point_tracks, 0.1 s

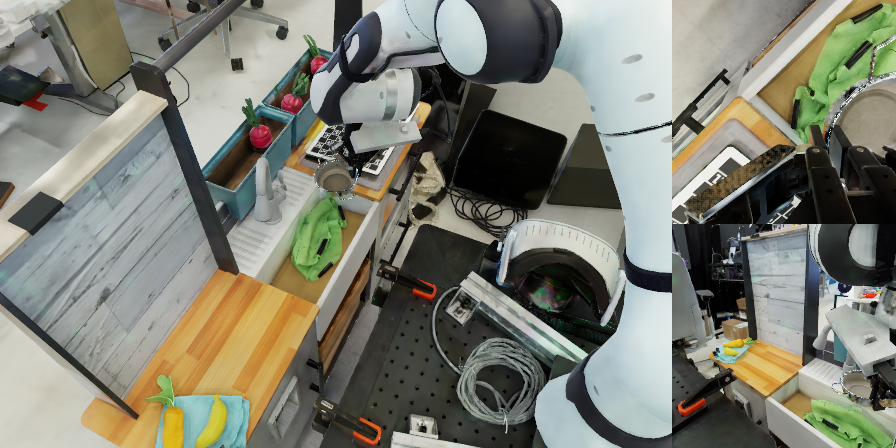R 43 -117 1086, -9 64 76, -93 23 -30, 7. Camera 915, 0 -61 -79
0: (362.4, 128.5, 0.995)
1: (361.0, 170.2, 1.090)
2: (349.7, 172.6, 1.082)

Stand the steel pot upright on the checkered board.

0: (370.2, 117.1, 1.033)
1: (366.2, 158.9, 1.127)
2: (358.4, 160.6, 1.120)
